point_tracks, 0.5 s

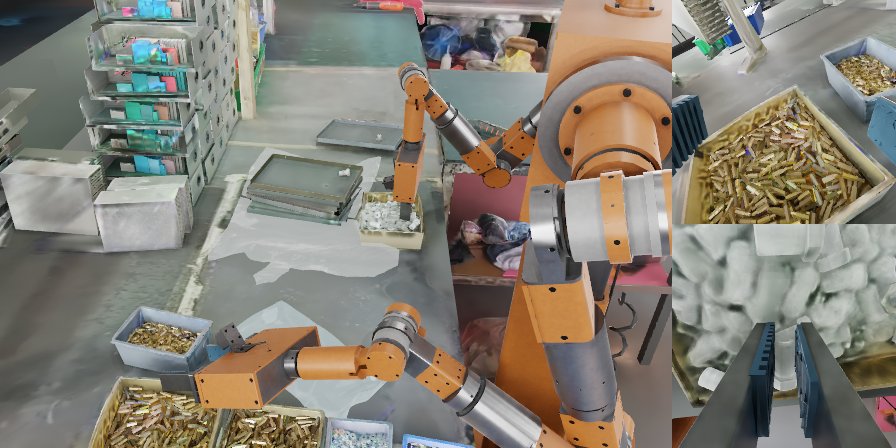R 155 -27 1323, -1 83 55, 23 -53 81, 10. L -195 196 823, -88 13 46, 44 -19 88, 88. Camera 760, 0 -83 -55
0: (410.1, 163.8, 1.256)
1: (404.9, 215.4, 1.310)
2: (406.8, 208.4, 1.335)
10: (265.9, 364.5, 0.767)
11: (218.4, 351.2, 0.870)
12: (167.7, 382.8, 0.775)

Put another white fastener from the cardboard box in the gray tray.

0: (394.4, 133.0, 1.249)
1: (390.0, 185.1, 1.307)
2: (391.5, 180.8, 1.324)
10: (266.1, 364.8, 0.769)
11: (218.7, 351.6, 0.872)
12: (168.1, 383.2, 0.778)
